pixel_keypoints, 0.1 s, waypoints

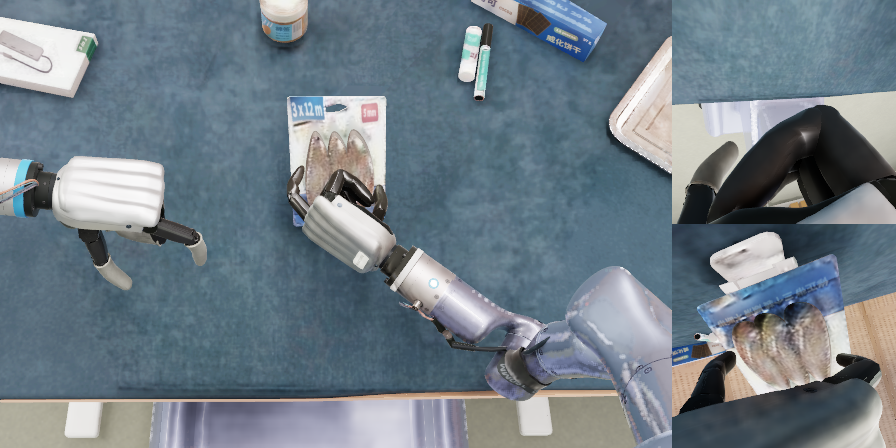R 8 -56 884, 2 -69 72, -95 -24 -20, 94, tips 15 76 133, 8 153 141, -6 83 88, -24 75 84, -40 78 72. L -192 47 752, 31 76 57, 95 -29 -13, 76, tips -17 80 132, -8 141 145, 6 79 94, 21 77 75, 36 81 62. Camera 870, 4 -43 -90

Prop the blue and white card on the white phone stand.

R567547439608460448515421445i500499500 L270434499368545499284583499t500501499i500499500
